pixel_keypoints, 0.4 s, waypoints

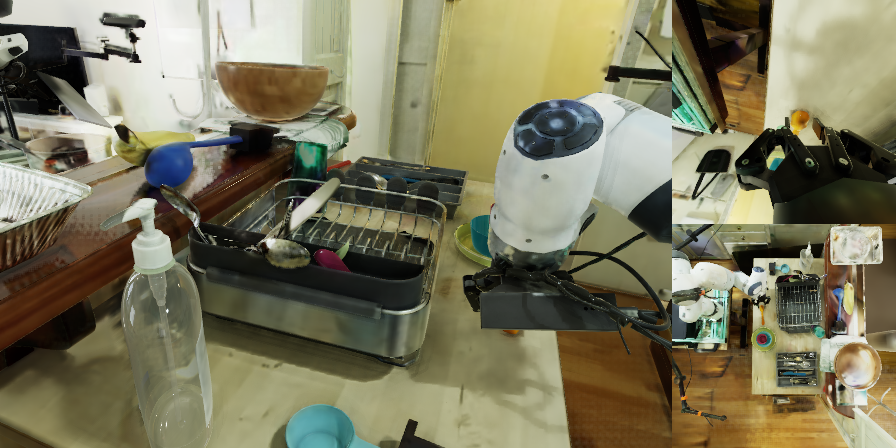R 255 137 624, 19 65 74, -97 3 22, 46. Camera 407, 4 -90 -43

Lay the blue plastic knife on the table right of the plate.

R705415397715513414666517411
